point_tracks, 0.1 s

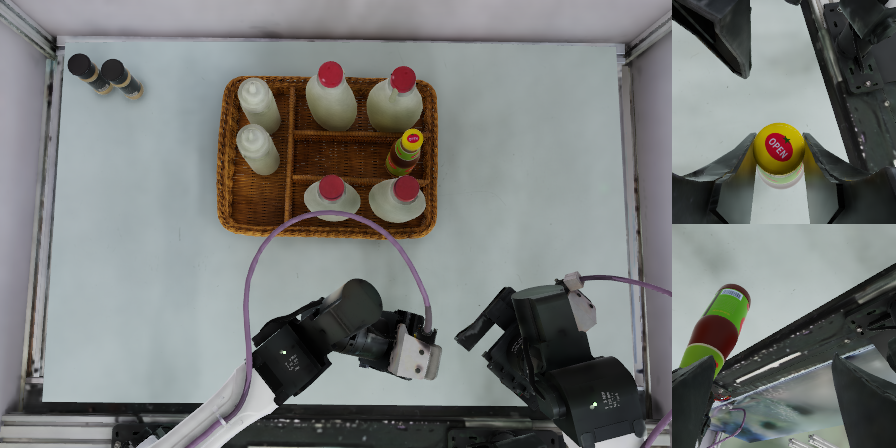R 220 191 771, -4 -1 100, 74 67 3, 84. L 121 181 775, 88 28 39, -23 96 -18, 31. Camera 1008, 0 -11 -99
0: (518.4, 379.8, 0.651)
1: (460.8, 331.1, 0.769)
2: (512.7, 378.3, 0.773)
10: (347.1, 331.0, 0.728)
11: (414.8, 365.1, 0.770)
12: (421.7, 330.2, 0.779)

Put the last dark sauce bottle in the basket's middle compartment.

0: (518.5, 380.0, 0.651)
1: (460.6, 331.0, 0.769)
2: (513.0, 378.7, 0.772)
10: (314.6, 323.8, 0.688)
11: (393.3, 345.2, 0.731)
12: (395.6, 316.0, 0.737)
